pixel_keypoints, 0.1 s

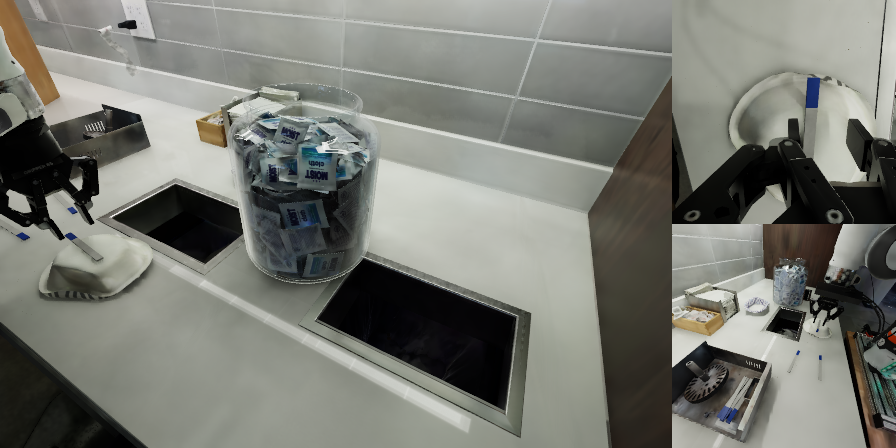R -412 1 513, -1 78 62, 55 -52 66, 40. Camera 395, 3 -79 -61

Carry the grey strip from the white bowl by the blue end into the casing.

R183382514206502513245477507
